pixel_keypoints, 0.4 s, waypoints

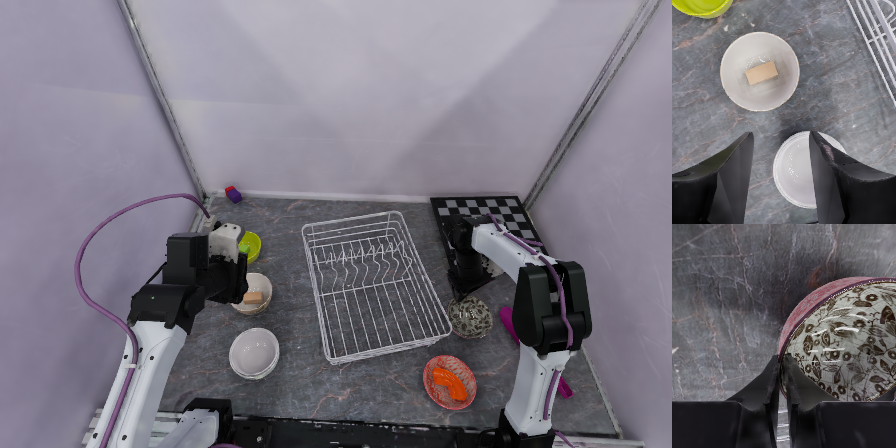R 334 195 917, 33 67 66, 24 62 -75, 5. L -219 129 747, 19 -8 98, 97 18 -17, 40. Camera 885, 0 -65 -76

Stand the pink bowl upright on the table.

R619578504620610506630628489 L371611502413592502391583501
